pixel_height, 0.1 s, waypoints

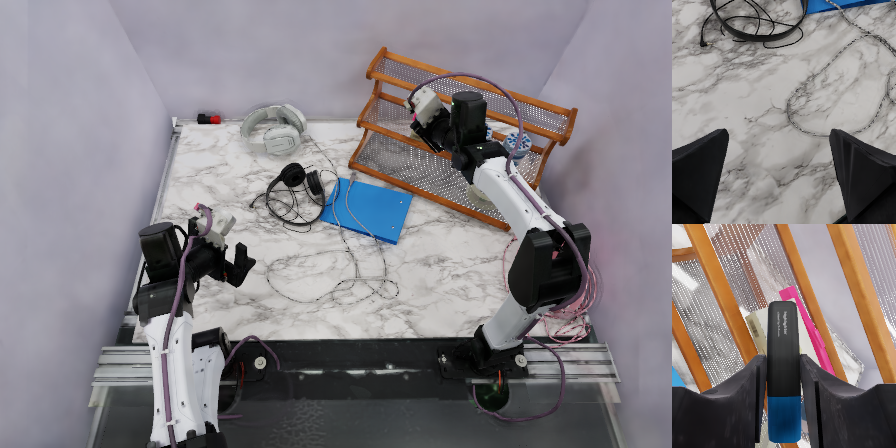R 236 710 677, -30 43 85, 66 -55 51, 26. L -216 776 372, 48 49 73, 85 -5 -53, 87. Camera 956, 0 87 49, 100 -1 0

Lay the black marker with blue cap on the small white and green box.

R433126240500499499474 L236251180501501500500
